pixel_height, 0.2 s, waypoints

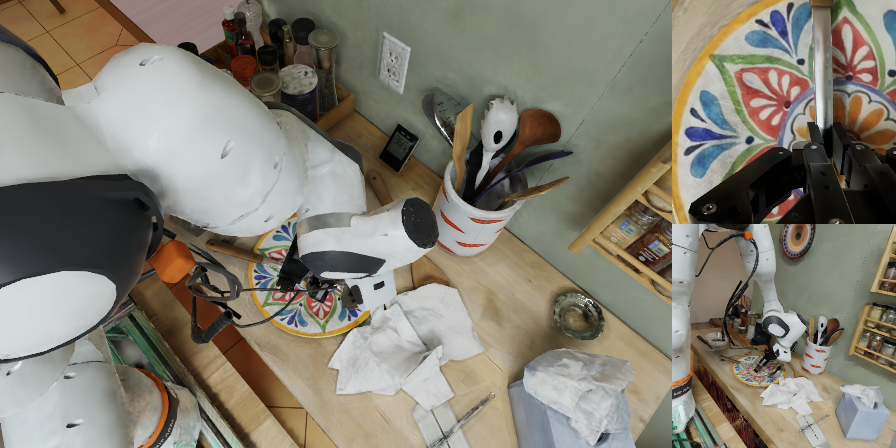R -40 802 332, -45 88 15, 33 0 94, 13. Camera 824, 1 87 49, 100 -1 0

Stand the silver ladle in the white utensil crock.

R311276026500500500487
